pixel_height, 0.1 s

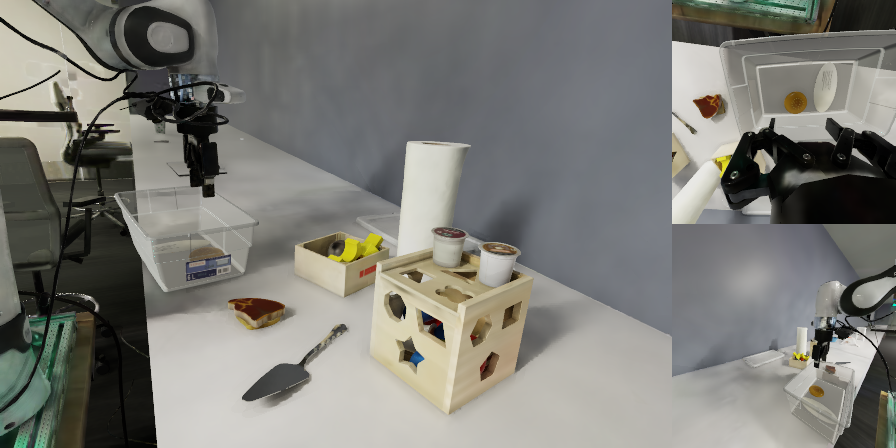R -253 210 799, 1 100 0, -53 0 85, 86. Camera 359, 1 31 95, 100 -5 0

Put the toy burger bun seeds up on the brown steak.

R204213103499496501501
